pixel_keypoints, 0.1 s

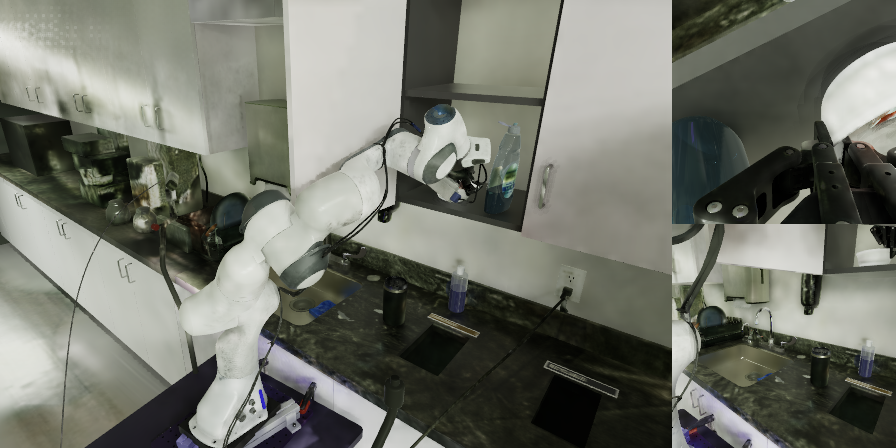R 385 -97 1230, 43 45 78, -50 -60 62, 8. Camera 1048, 0 -92 -38

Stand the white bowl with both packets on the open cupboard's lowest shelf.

R622417500632452503627448499
